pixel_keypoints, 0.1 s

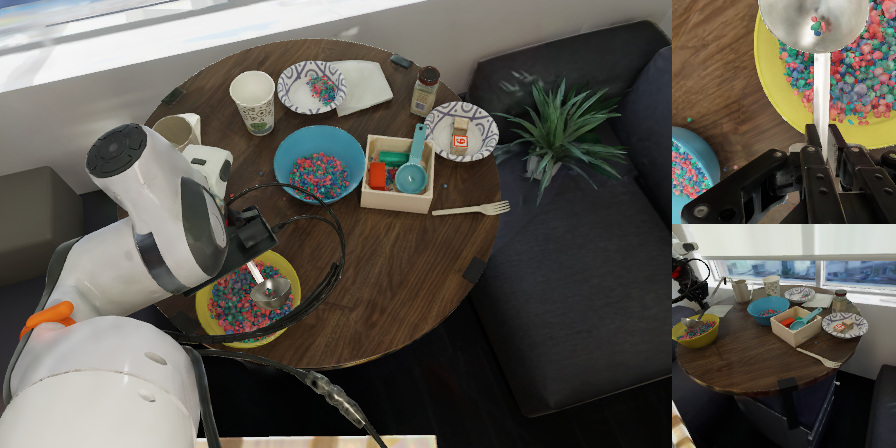R -155 41 813, 19 34 92, -86 51 -1, 12. Camera 861, 0 -45 -89

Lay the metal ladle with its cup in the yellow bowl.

R367521507403552506393561506
